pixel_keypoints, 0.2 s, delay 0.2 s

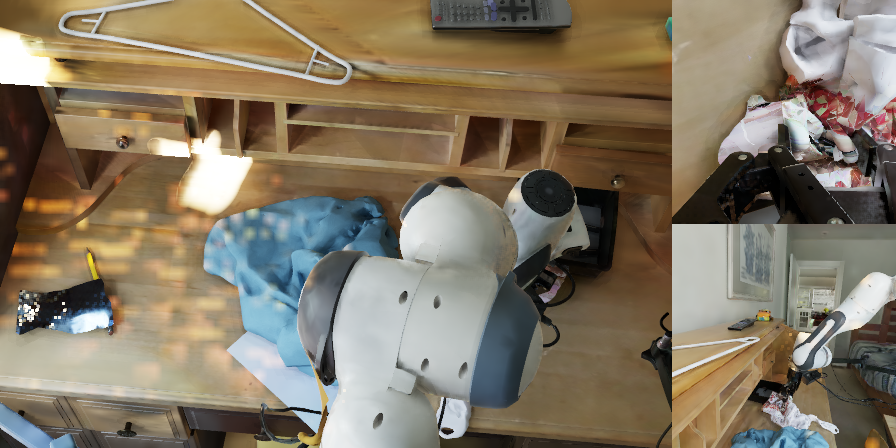R 262 86 1481, 1 38 93, -85 -49 21, 43. Camera 1352, 0 -56 -83

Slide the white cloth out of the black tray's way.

R657533512660574515628564509
